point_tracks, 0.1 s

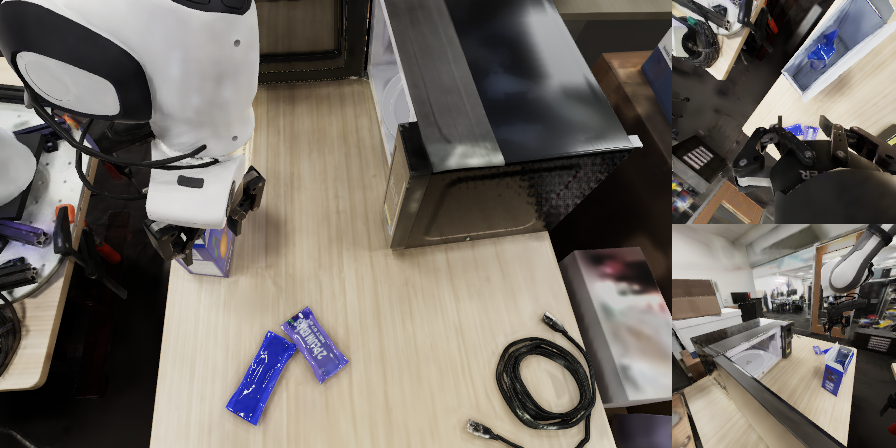R -162 24 555, -21 54 82, 71 -49 51, 68. Camera 705, 0 -45 -89
0: (207.7, 185.9, 0.457)
1: (180.3, 260.9, 0.533)
2: (238.6, 225.8, 0.577)

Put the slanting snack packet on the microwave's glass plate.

0: (213.8, 202.8, 0.455)
1: (183.8, 275.5, 0.529)
2: (247.7, 246.4, 0.571)
